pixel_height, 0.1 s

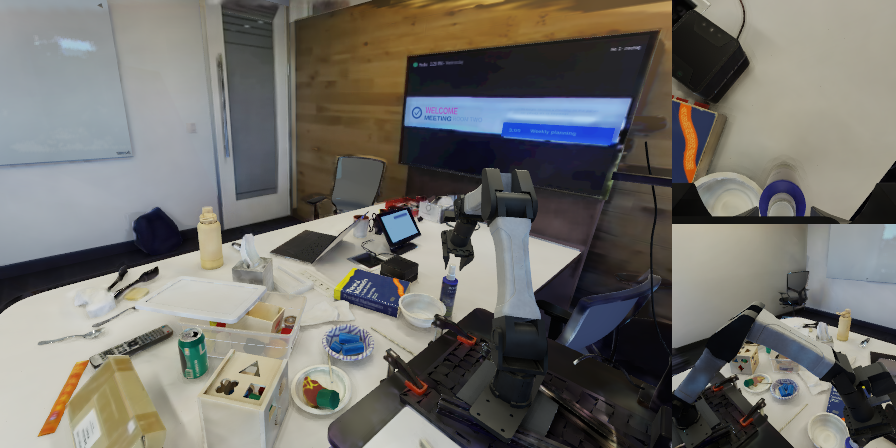R 413 496 976, 6 87 49, 99 1 -13, 45. Camera 678, 1 34 94, 100 -4 0

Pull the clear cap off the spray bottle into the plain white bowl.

R453267183501500500495
